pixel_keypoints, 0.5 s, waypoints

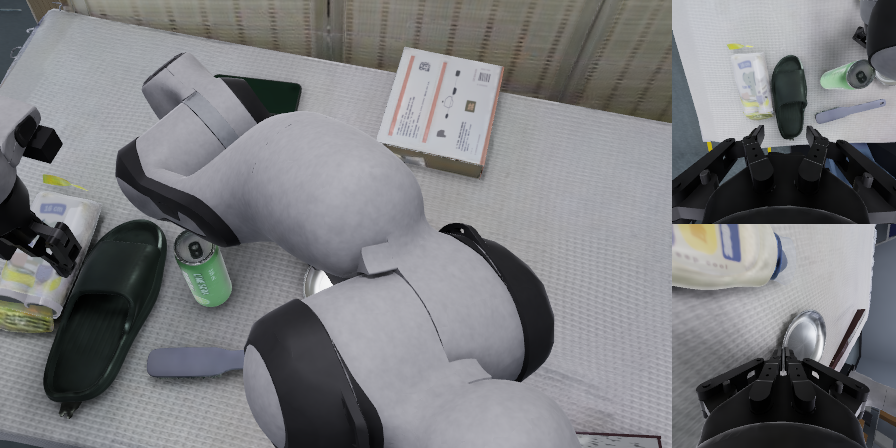R -33 47 935, 53 71 47, 57 12 -81, 4. L -338 37 734, -1 49 87, 96 26 -14, 65. Camera 867, 0 -48 -87

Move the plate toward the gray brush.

R422457500465550495472554499 L154467500238565499167533500
